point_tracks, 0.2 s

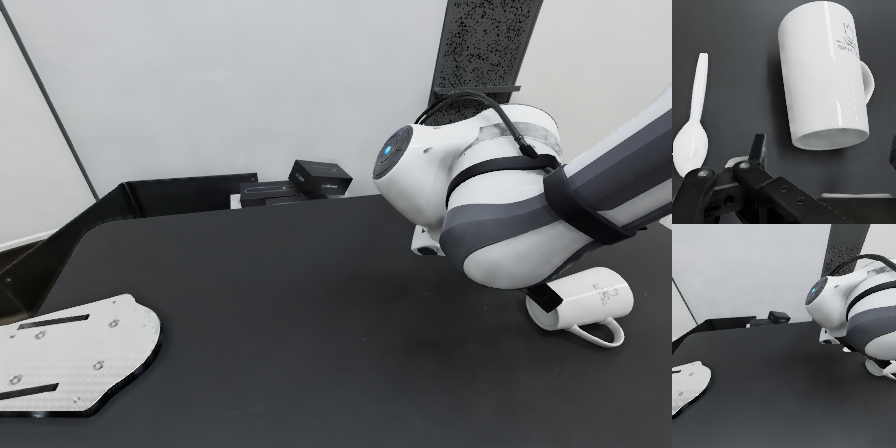R 309 97 519, 73 51 45, 19 48 -85, 88. Camera 463, 2 -79 -61
0: (493.4, 249.7, 0.464)
1: (510.6, 265.6, 0.565)
2: (559.1, 310.2, 0.473)

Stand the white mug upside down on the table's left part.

0: (503.1, 253.8, 0.450)
1: (514.9, 268.9, 0.554)
2: (567.9, 315.1, 0.463)
